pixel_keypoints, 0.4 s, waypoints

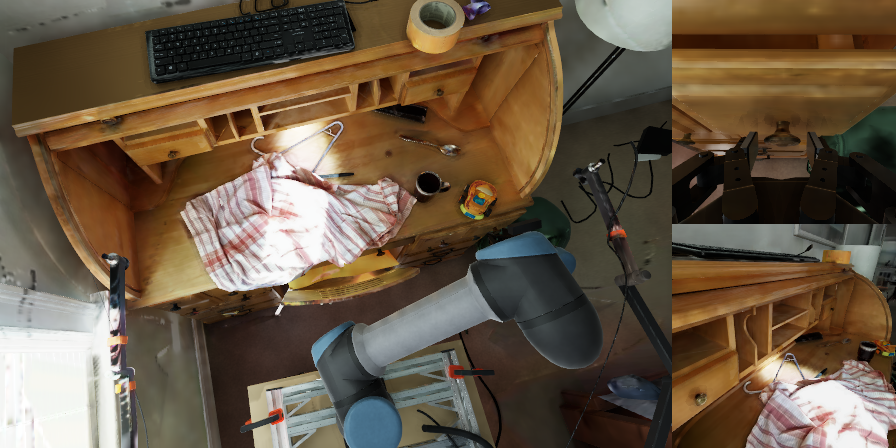R 540 33 1250, -15 -25 96, 97 -24 9, 44. Camera 1260, 0 -33 -94

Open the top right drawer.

R684530501653517501668511500
